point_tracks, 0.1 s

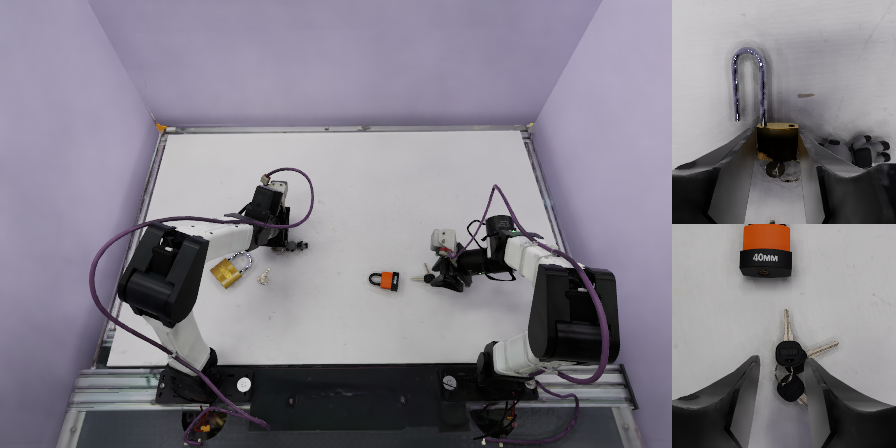R 235 122 974, -77 19 60, 18 -84 50, 36. L -156 34 1072, 8 -7 99, 99 8 -7, 31. Camera 953, -2 -51 -86
0: (485.1, 268.8, 0.901)
1: (434.3, 286.2, 0.959)
2: (435.6, 264.7, 0.988)
10: (264.9, 242.2, 0.953)
11: (285.9, 237.7, 1.070)
12: (266.9, 236.1, 1.074)

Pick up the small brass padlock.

0: (485.1, 268.8, 0.901)
1: (434.3, 286.4, 0.959)
2: (435.6, 264.5, 0.988)
10: (264.9, 242.3, 0.953)
11: (280.1, 237.3, 1.072)
12: (272.6, 236.6, 1.073)
